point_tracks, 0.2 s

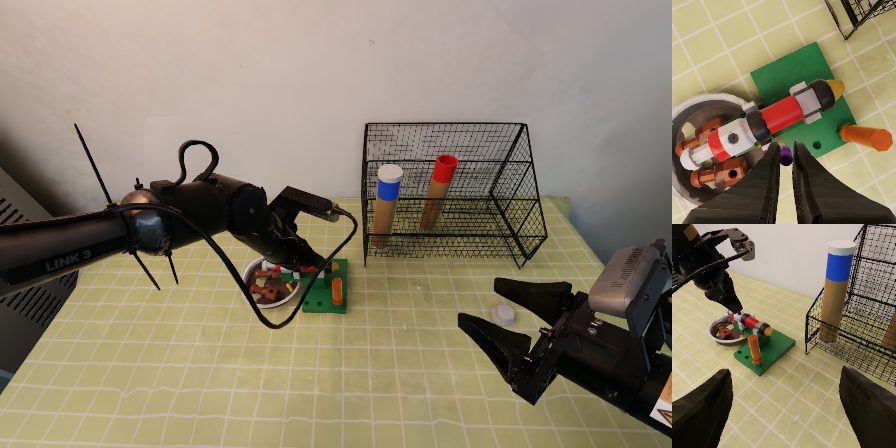R 178 95 332, -58 -27 77, 79 -44 44, 69. L -70 64 514, 22 41 89, 87 32 -36, 7. Camera 548, -2 -69 -73
0: (629.9, 374.6, 0.239)
1: (466.2, 327.8, 0.312)
2: (508.4, 284.9, 0.351)
10: (269.0, 234.8, 0.408)
11: (303.6, 262.2, 0.509)
12: (291.4, 256.8, 0.519)

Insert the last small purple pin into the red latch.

0: (630.0, 374.5, 0.239)
1: (466.1, 327.9, 0.312)
2: (508.5, 284.7, 0.351)
10: (257.8, 221.2, 0.422)
11: (288.2, 249.4, 0.528)
12: (278.7, 246.6, 0.533)
